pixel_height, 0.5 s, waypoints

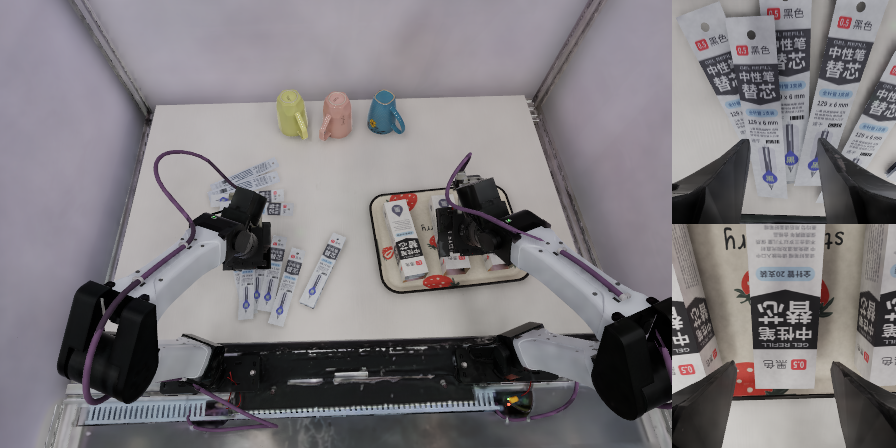R 260 820 367, -3 88 48, 100 -1 8, 72. L -201 850 337, -4 95 32, 100 3 3, 48. Camera 907, -1 89 46, 100 1 0

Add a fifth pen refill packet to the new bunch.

R459245086500500500501 L245267038502497498501
